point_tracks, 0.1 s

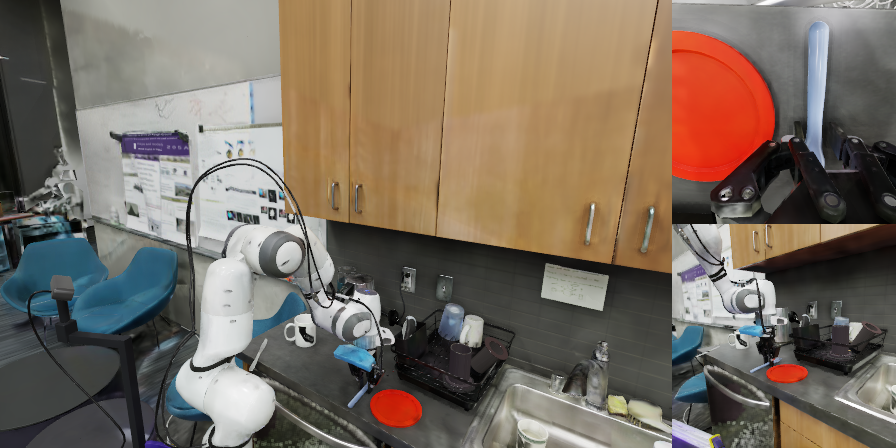R 98 541 1176, 1 98 21, -79 -12 60, 33. Camera 794, 0 -98 -22
0: (365.8, 354.7, 1.151)
1: (372.3, 390.4, 1.161)
2: (358.9, 384.1, 1.192)

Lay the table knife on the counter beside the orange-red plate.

0: (366.0, 349.3, 1.148)
1: (372.2, 385.1, 1.158)
2: (358.8, 379.0, 1.189)
